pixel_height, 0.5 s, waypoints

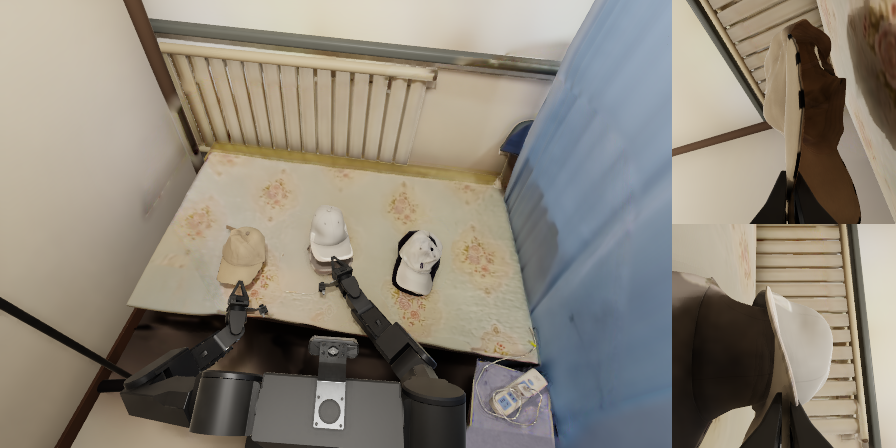R 15 1110 698, -44 -5 90, 2 -100 -4, 4. L -325 1111 588, -4 -12 99, -37 92 10, 4. Camera 1204, 2 79 62, 100 -2 0

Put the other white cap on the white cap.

R334248173508500504496 L240284093500500501496
